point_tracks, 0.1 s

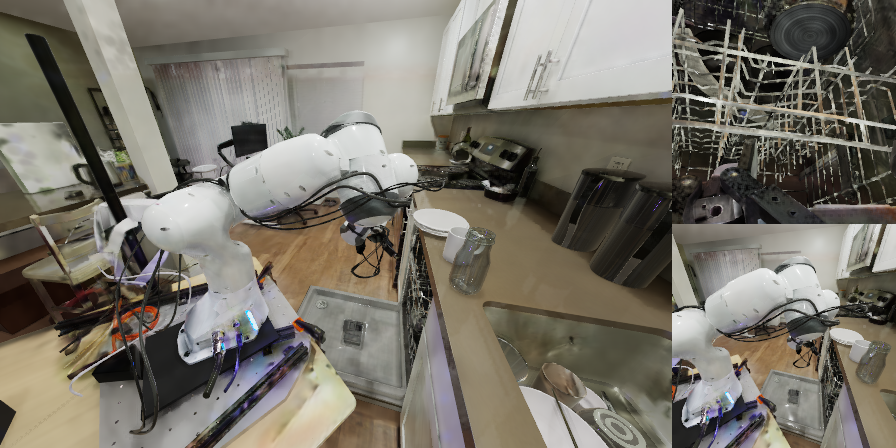R 269 127 956, 69 63 35, -3 -45 89, 84. Camera 405, 0 -89 -45
0: (378.8, 235.8, 0.914)
1: (398.7, 258.8, 0.910)
2: (392.2, 245.8, 1.002)

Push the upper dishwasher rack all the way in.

0: (377.6, 236.7, 0.909)
1: (397.9, 259.8, 0.902)
2: (391.6, 246.6, 0.995)
